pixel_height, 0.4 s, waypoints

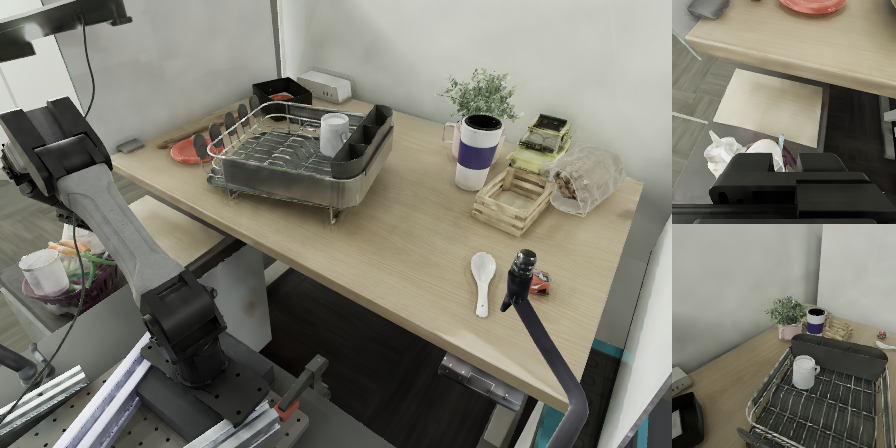R -531 626 779, 24 78 57, 93 -2 -36, 4. Camera 784, 1 61 79, 100 -1 0

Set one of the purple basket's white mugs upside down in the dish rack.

R046194269493463543496
